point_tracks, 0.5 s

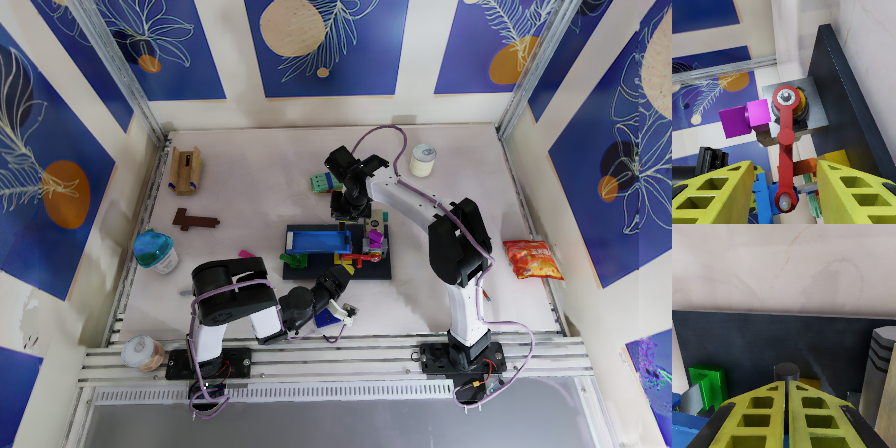R 21 -14 993, -20 38 90, 98 12 16, 0. L 31 125 943, 71 -51 48, -20 50 84, 37. Camera 949, -2 -51 -86
0: (354.7, 199.0, 0.884)
1: (340.3, 218.2, 0.991)
2: (347.5, 219.1, 0.995)
10: (313.4, 301.7, 0.886)
11: (345.7, 277.1, 0.967)
12: (350.8, 268.3, 0.919)

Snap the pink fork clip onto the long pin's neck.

0: (354.4, 188.9, 0.885)
1: (338.9, 204.8, 0.995)
2: (346.0, 205.8, 0.999)
10: (312.8, 302.0, 0.884)
11: (344.9, 277.1, 0.966)
12: (349.9, 268.0, 0.917)
